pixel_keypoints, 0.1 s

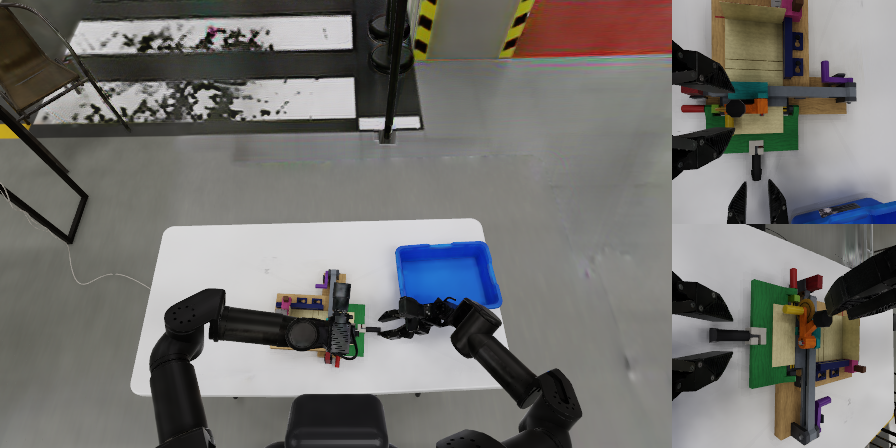R 148 324 1282, -68 33 66, 5 -87 49, 36. L 13 315 1199, 1 23 97, 100 6 -3, 41. Camera 1339, -2 -49 -87

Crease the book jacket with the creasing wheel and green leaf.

R572646509542670507543640510 L503661515515660514492658513
